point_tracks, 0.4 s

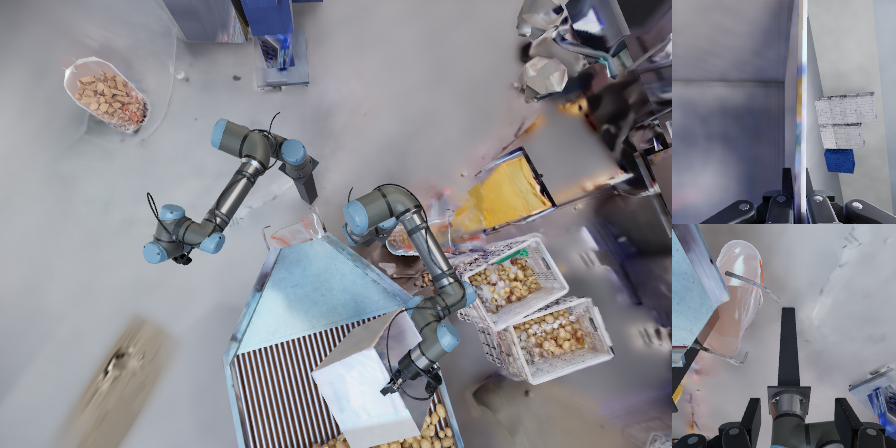R -504 30 1361, 25 -20 95, -82 -57 10, 57. L 162 555 1109, -56 75 36, -41 12 -90, 7. Camera 1761, 0 -16 -99
0: (193.4, 238.4, 1.247)
1: (220.0, 236.7, 1.357)
2: (205.2, 226.0, 1.365)
10: (407.9, 369.4, 1.066)
11: (383.7, 393.1, 1.097)
12: (386.0, 388.6, 1.121)

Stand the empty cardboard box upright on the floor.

0: (193.4, 238.4, 1.247)
1: (220.1, 236.7, 1.357)
2: (205.2, 226.0, 1.364)
10: (406.1, 368.7, 1.009)
11: (385.5, 386.7, 1.075)
12: (388.6, 382.7, 1.090)
